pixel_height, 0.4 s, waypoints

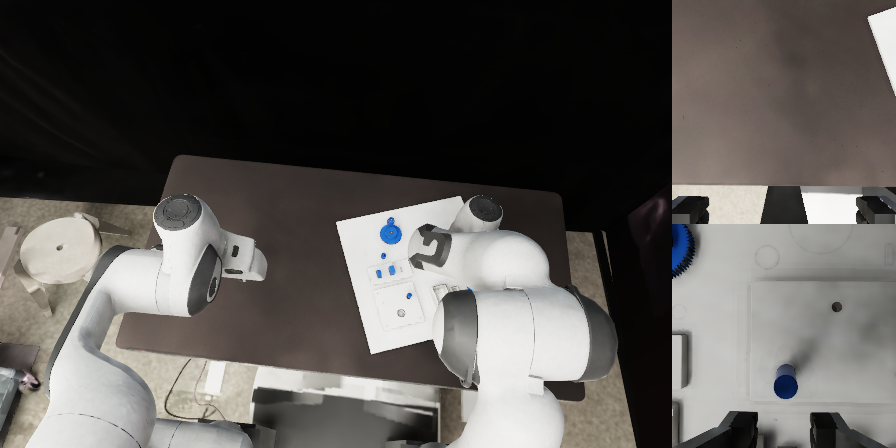R 319 1107 444, -1 100 1, 97 0 23, 28. L -223 879 315, 0 100 1, 99 0 -10, 78. Camera 1189, 1 90 44, 100 -1 0

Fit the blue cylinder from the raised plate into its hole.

R449256062500500500501 L220274310500500500501
